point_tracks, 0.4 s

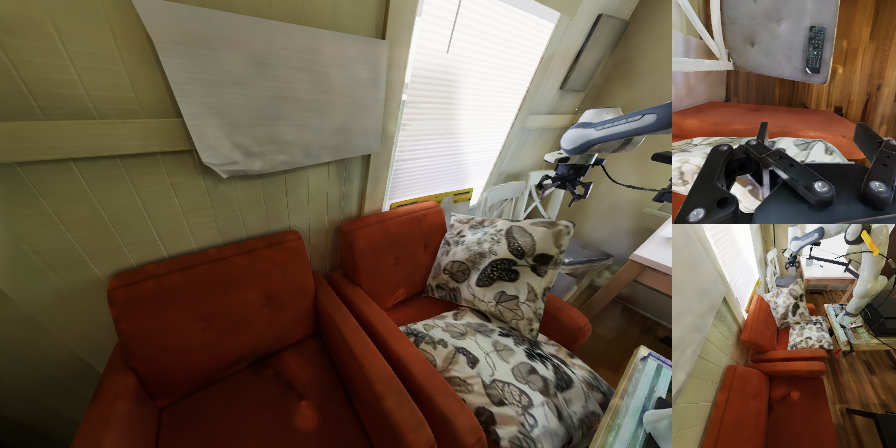R 905 -87 874, 8 85 52, 54 40 -74, 87. Camera 548, 3 -86 -52
0: (568.9, 174.8, 0.812)
1: (538.4, 198.9, 0.914)
2: (572.4, 207.4, 0.834)

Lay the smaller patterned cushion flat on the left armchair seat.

0: (566.8, 173.3, 0.825)
1: (538.7, 198.1, 0.925)
2: (567.2, 207.0, 0.831)
